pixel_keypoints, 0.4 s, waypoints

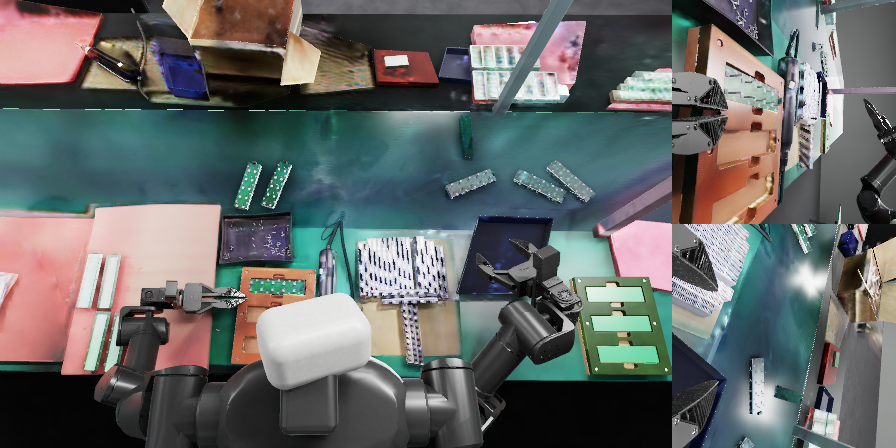R 406 57 1149, -32 -51 80, 92 -36 14, 92. L -277 220 1299, 97 4 25, 5 93 -36, 3. Camera 1337, -1 -35 -94

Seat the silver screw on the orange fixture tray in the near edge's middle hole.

L366604464408611480408603477
